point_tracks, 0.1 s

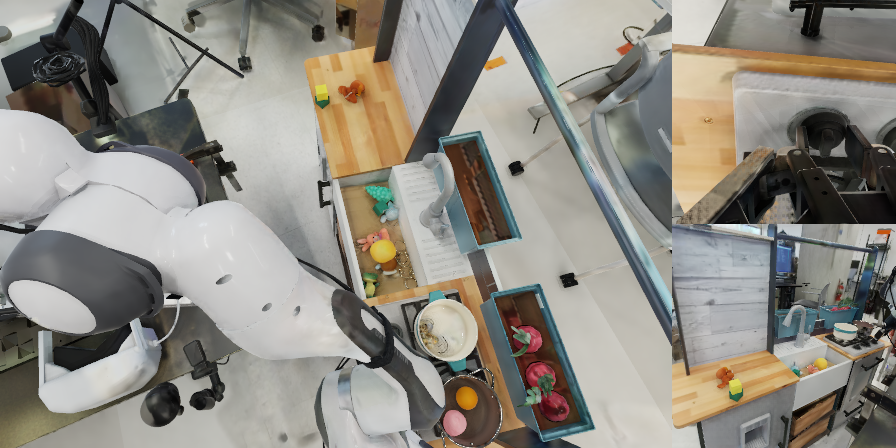R 151 388 766, 39 18 90, -32 -89 32, 33. Camera 883, 0 -32 -95
0: (394.8, 429.6, 0.658)
1: (413.8, 424.7, 0.758)
2: (404.1, 398.0, 0.774)

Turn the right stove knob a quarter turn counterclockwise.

0: (397.7, 439.8, 0.654)
1: (411.9, 416.0, 0.763)
2: (406.0, 407.1, 0.768)
